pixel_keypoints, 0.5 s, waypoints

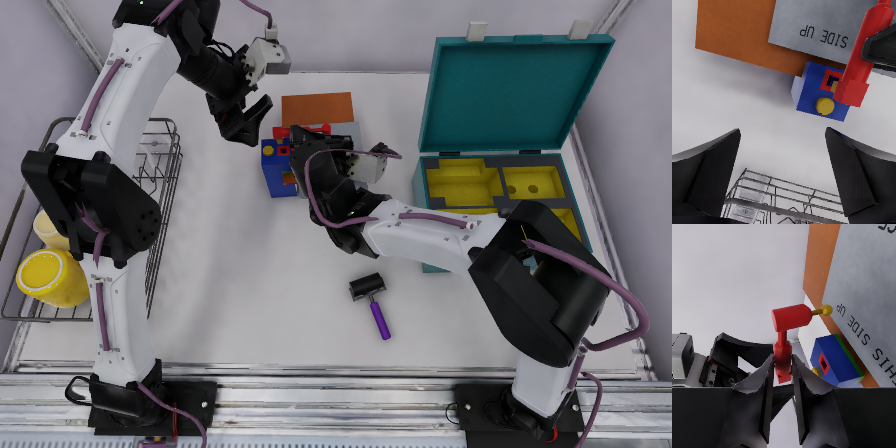R -65 -158 685, -10 -77 64, 2 64 77, 17. L -161 -189 712, 49 21 84, 34 85 -41, 86. Camera 728, 0 -43 -90

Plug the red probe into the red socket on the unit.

R468445519466368527467382510 L362298500420382498406316502
